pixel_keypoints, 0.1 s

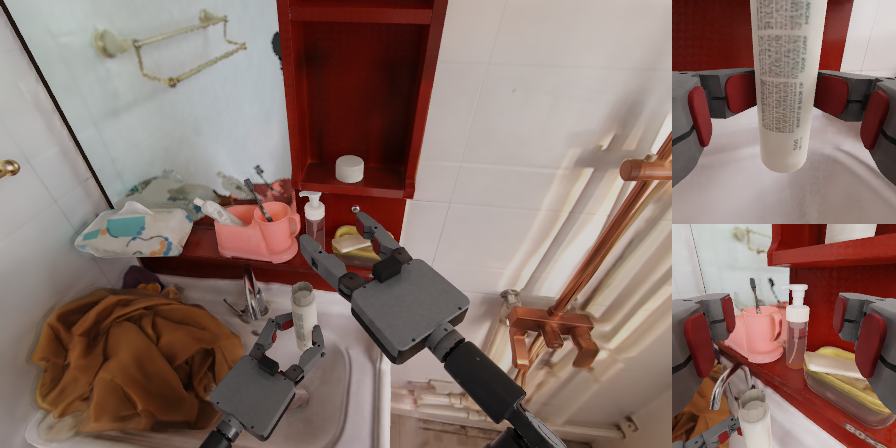R -3 16 616, -54 -53 65, 84 -32 44, 106. L -74 250 818, 48 -54 69, 88 33 -35, 26. Base. Camera 552, 0 -78 -63

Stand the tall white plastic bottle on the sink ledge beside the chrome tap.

R535566513471525514523494508 L442702512474648516467642506 B500500500
